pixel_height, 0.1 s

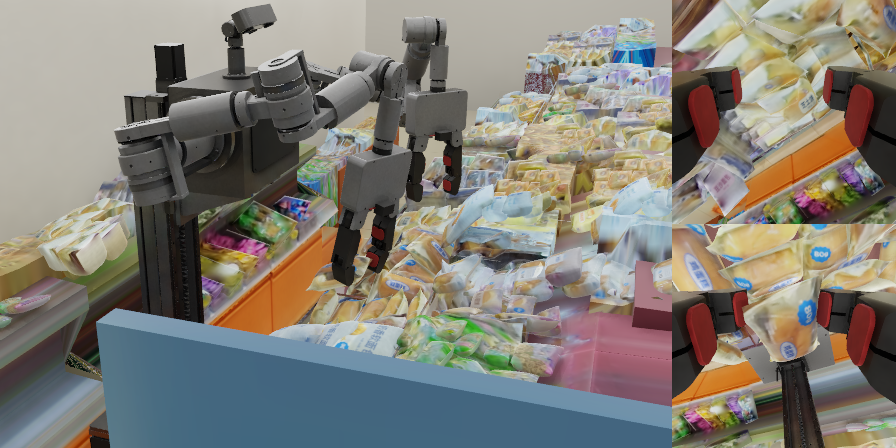R 52 719 1655, -16 99 6, -64 -6 -76, 76. L 274 689 2149, -1 100 -1, -88 -1 -47, 106. Camera 880, 0 34 94, 100 0 0

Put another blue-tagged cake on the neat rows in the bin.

R356288145498511509499 L433192191500500500500
